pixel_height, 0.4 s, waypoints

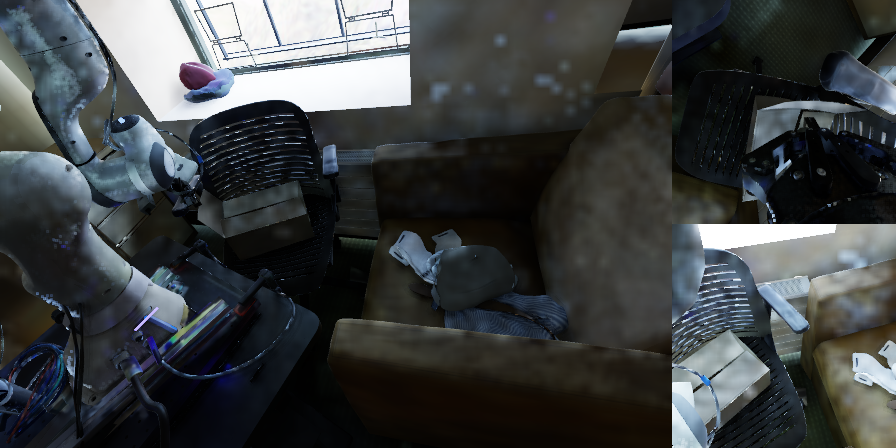R -577 543 721, -14 95 28, -44 -31 84, 0. Camera 797, -15 70 69, 98 21 0

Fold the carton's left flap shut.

R188210243499501500500
